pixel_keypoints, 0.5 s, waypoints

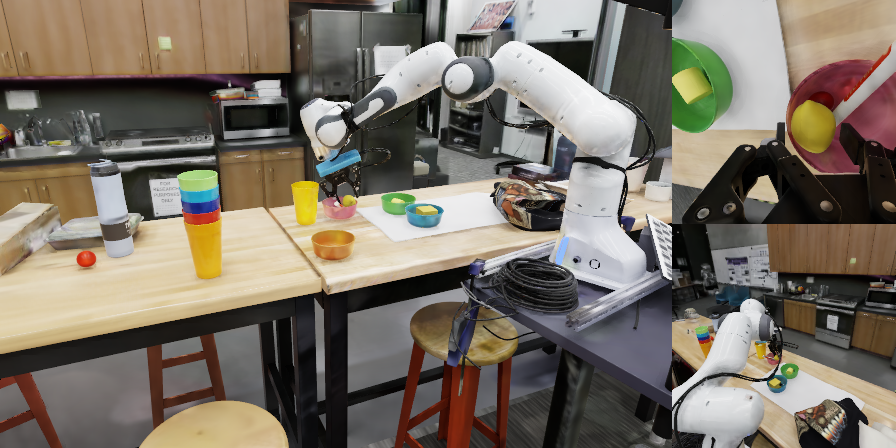R 40 -84 1514, 36 83 43, -92 40 -1, 58. Camera 510, -1 -94 -35

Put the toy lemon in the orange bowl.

R499416500515461500508465500
